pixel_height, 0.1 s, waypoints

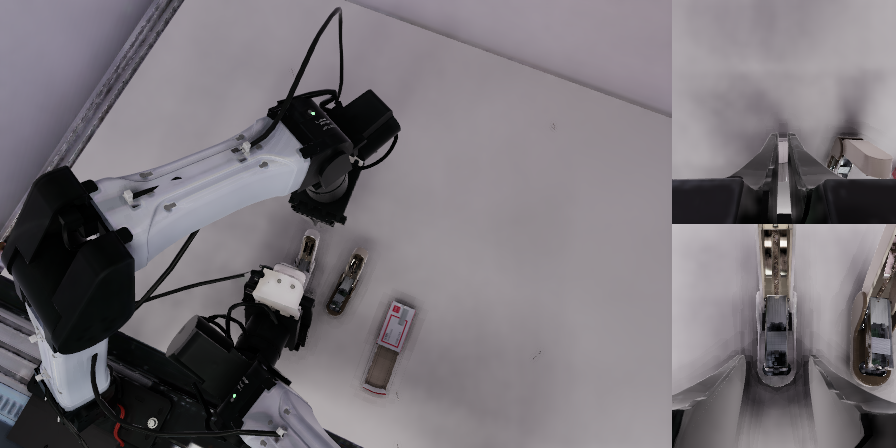R -59 740 135, 34 42 84, 93 -2 -37, 45. L -16 691 239, 6 98 17, 92 1 -39, 3. Camera 759, 1 95 31, 100 -1 0

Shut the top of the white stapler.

R293291020500500500501 L321215069500500500499
